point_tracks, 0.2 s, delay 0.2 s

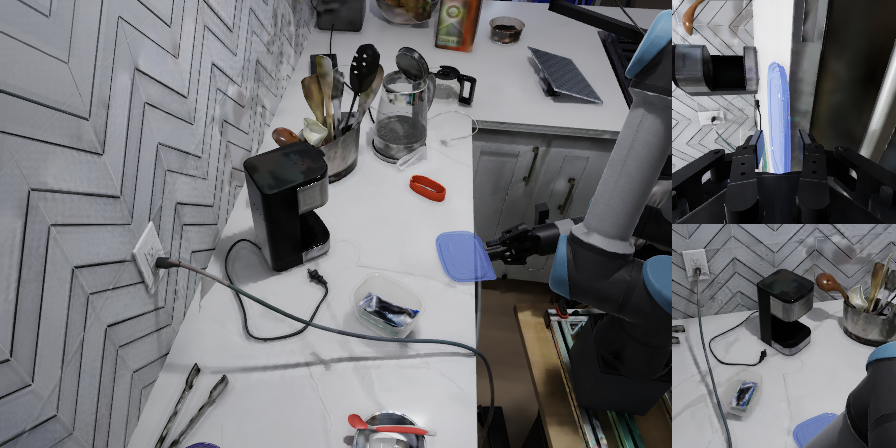R 378 66 1283, -97 22 10, 22 67 71, 34. Camera 976, -1 -70 -71
0: (541.5, 240.5, 1.271)
1: (491.6, 243.9, 1.264)
2: (491.9, 258.0, 1.302)

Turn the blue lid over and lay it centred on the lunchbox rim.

0: (539.1, 241.3, 1.272)
1: (489.2, 244.7, 1.264)
2: (489.5, 258.9, 1.302)
